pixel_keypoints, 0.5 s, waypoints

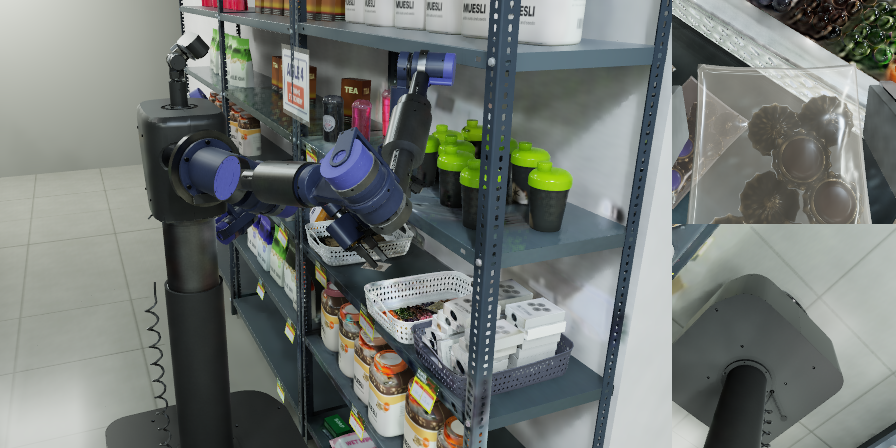R 121 -6 1326, -2 93 36, -38 32 -87, 90. L 125 107 1911, 66 75 -11, -48 31 -82, 55. Camera 876, 0 -94 -34

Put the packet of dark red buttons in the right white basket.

R562411500 L516505497541553505545548488
